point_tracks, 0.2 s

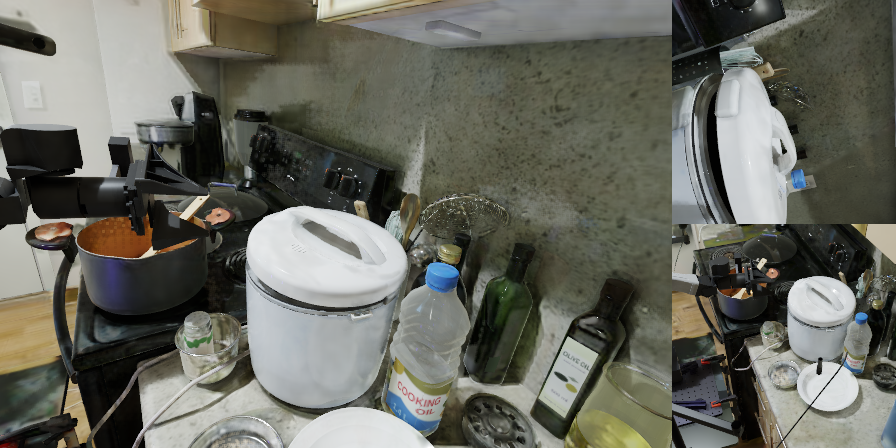R -199 -14 472, 92 -4 39, 22 -76 -61, 74. Camera 433, 10 -92 -38
0: (100.7, 216.9, 0.425)
1: (200.6, 237.9, 0.501)
2: (198.4, 187.3, 0.444)

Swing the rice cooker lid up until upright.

0: (121.4, 235.6, 0.447)
1: (215.0, 258.9, 0.508)
2: (213.0, 203.9, 0.468)
